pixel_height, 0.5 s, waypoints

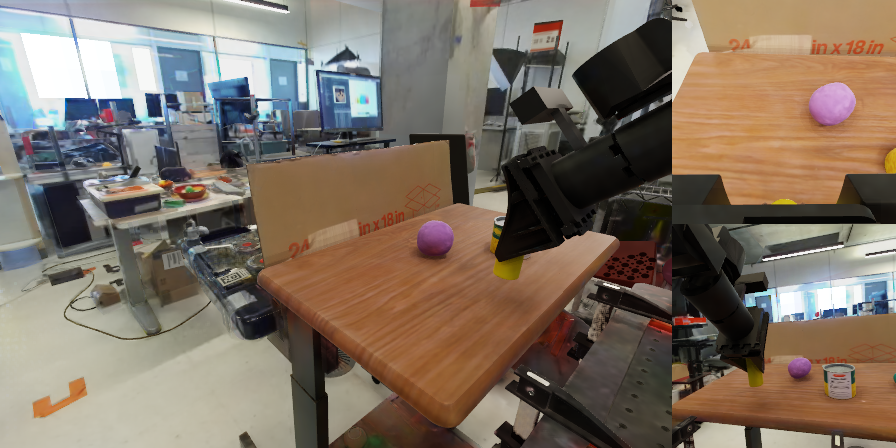R 213 167 370, -54 61 58, 73 0 68, 26. Camera 240, 0 33 94, 100 1 0

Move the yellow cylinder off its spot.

R510263048498505498474
